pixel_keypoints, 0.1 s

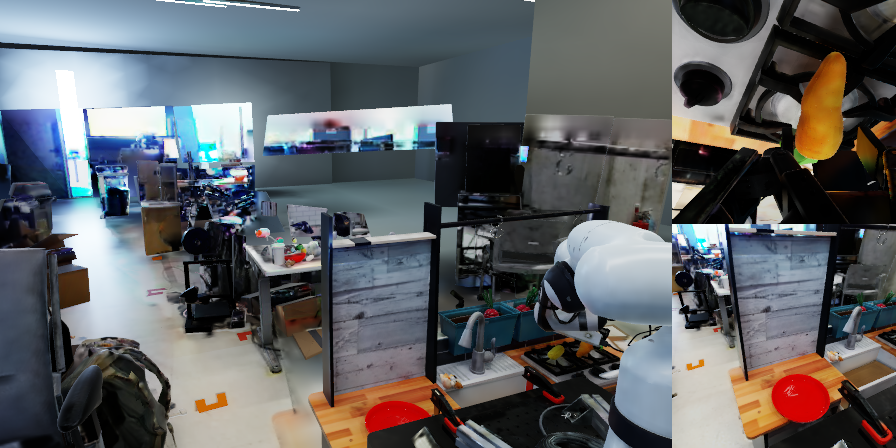R 839 393 1396, 39 72 57, -69 -18 70, 51. Camera 763, 0 -98 -22

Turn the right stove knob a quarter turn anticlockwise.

R750643473766684465746671467
